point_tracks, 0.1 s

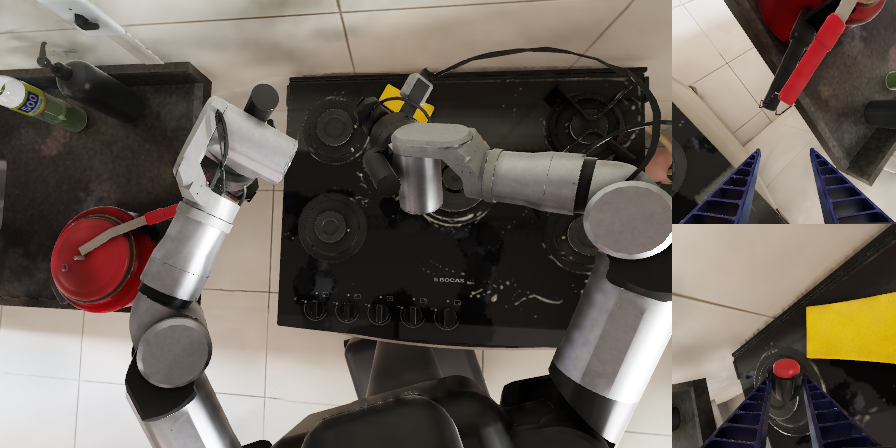R 76 -231 821, -12 -58 80, 80 42 42, 32. L -225 -80 769, -41 13 90, -77 -58 -27, 52. Camera 896, -15 -7 -99
0: (386.3, 134.5, 0.725)
1: (363.2, 103.8, 0.810)
2: (382.9, 117.6, 0.832)
10: (229.0, 165.5, 0.661)
11: (202.2, 170.2, 0.760)
12: (233.9, 193.2, 0.779)

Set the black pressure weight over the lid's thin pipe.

0: (384.1, 141.1, 0.726)
1: (363.6, 112.0, 0.813)
2: (371.4, 116.4, 0.823)
10: (228.9, 165.6, 0.661)
11: (202.1, 170.3, 0.760)
12: (233.9, 193.3, 0.779)
